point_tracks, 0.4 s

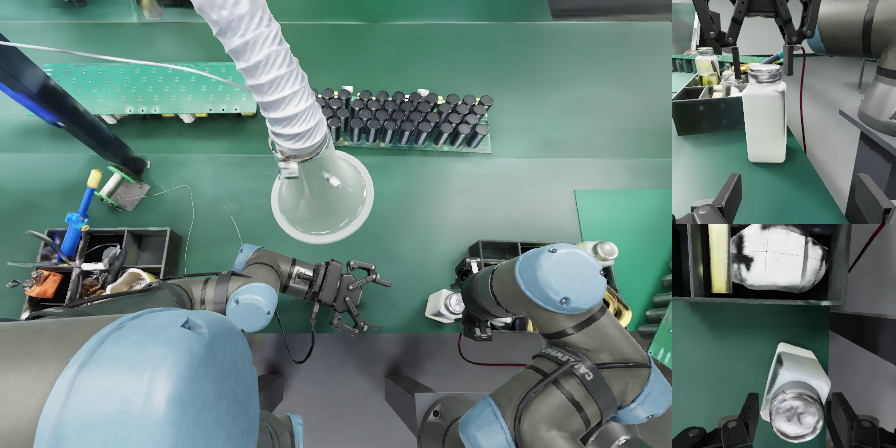R 240 155 652, -1 33 94, 1 94 -33, 60. L 106 176 710, 93 34 15, -28 91 -32, 88. Camera 790, 0 -32 -95
0: (484.9, 295.3, 0.539)
1: (456.1, 282.7, 0.666)
2: (461.4, 324.5, 0.639)
10: (333.1, 289.4, 0.692)
11: (379.6, 332.1, 0.693)
12: (391.3, 282.4, 0.727)

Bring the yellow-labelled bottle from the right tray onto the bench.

0: (497.0, 291.9, 0.496)
1: (464.8, 278.0, 0.623)
2: (469.0, 323.8, 0.597)
10: (333.0, 289.4, 0.692)
11: (379.5, 332.1, 0.693)
12: (391.2, 282.5, 0.727)
